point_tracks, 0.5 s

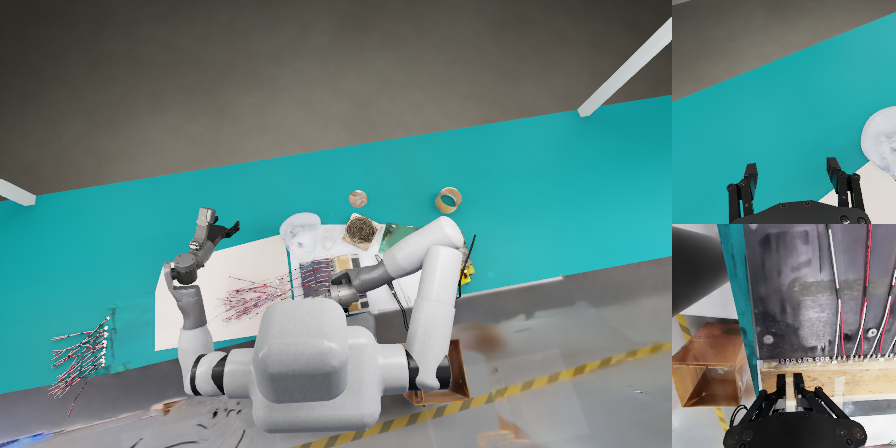R 25 286 1188, 0 33 94, -19 -93 33, 8. L -385 -8 1161, 19 -55 81, 97 23 -8, 72. Camera 1254, -1 -34 -94
0: (343.6, 299.7, 1.075)
1: (343.8, 307.5, 1.183)
2: (342.2, 299.6, 1.192)
10: (209.5, 242.0, 1.064)
11: (239.1, 224.6, 1.158)
12: (214.3, 218.7, 1.165)

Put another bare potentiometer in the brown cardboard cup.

0: (344.0, 300.4, 1.084)
1: (344.3, 308.2, 1.192)
2: (342.8, 300.4, 1.202)
